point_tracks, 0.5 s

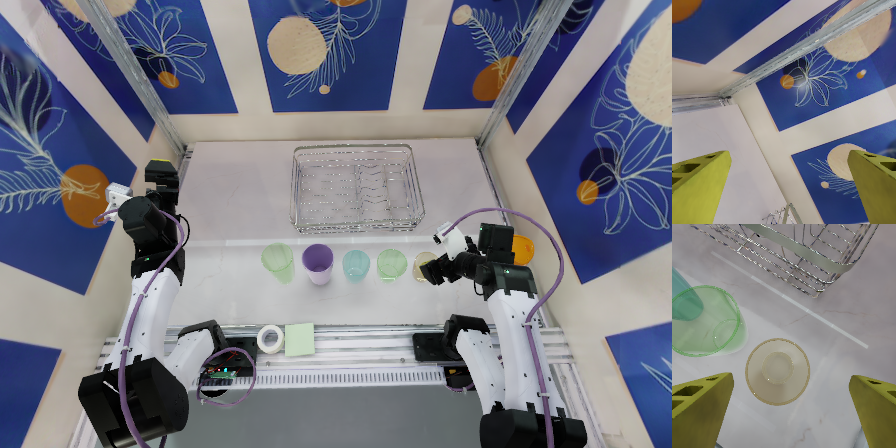R 269 86 783, -29 -8 95, 84 -51 21, 86. L -418 -106 710, -34 -78 53, 41 -63 -66, 93. Camera 854, -1 -51 -86
0: (471.8, 266.5, 0.669)
1: (423.1, 267.5, 0.772)
2: (453.9, 246.1, 0.795)
10: (161.6, 218.0, 0.646)
11: (160.5, 161.0, 0.672)
12: (159.5, 195.7, 0.747)

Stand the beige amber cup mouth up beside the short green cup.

0: (485.9, 260.2, 0.603)
1: (429.6, 264.8, 0.702)
2: (461.7, 240.9, 0.730)
10: (161.6, 218.0, 0.646)
11: (160.5, 161.1, 0.672)
12: (159.5, 195.6, 0.747)
